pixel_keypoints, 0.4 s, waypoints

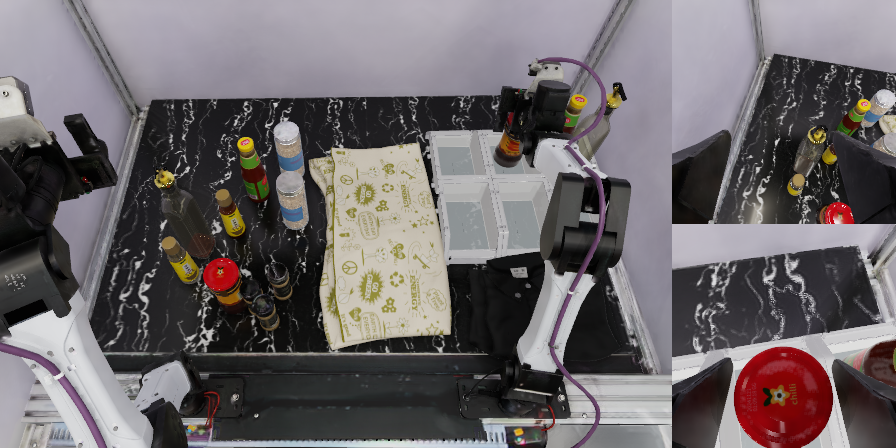R 422 -243 1093, 15 -54 83, 99 11 -11, 84. L -361 -97 637, -20 -72 66, 98 -20 8, 86. Camera 953, -2 -51 -86

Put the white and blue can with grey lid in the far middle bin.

R694381495657353500707359501 L215485499272380501191403500
